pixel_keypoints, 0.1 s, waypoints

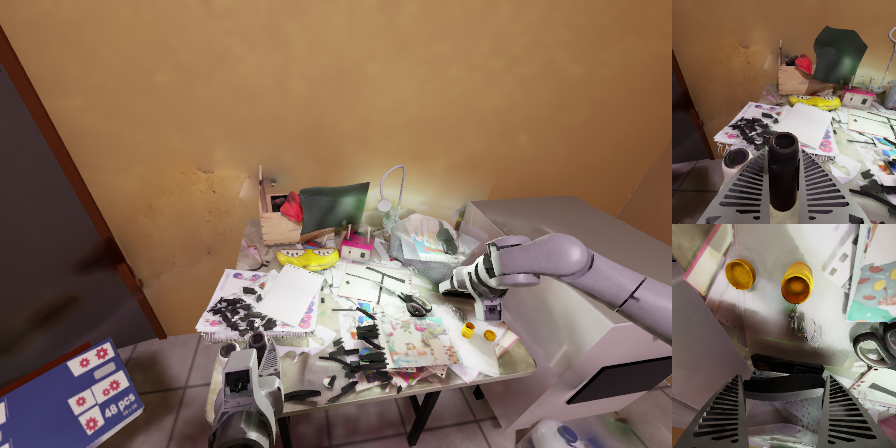R 366 186 785, 17 34 92, -99 6 16, 107. L -159 257 562, -17 -14 98, 98 -8 16, 38. Base. Camera 648, 2 -83 -55

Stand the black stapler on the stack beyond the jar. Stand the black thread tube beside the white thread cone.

R637588504647596505604597503 L417753507429687500420689511 B499500501
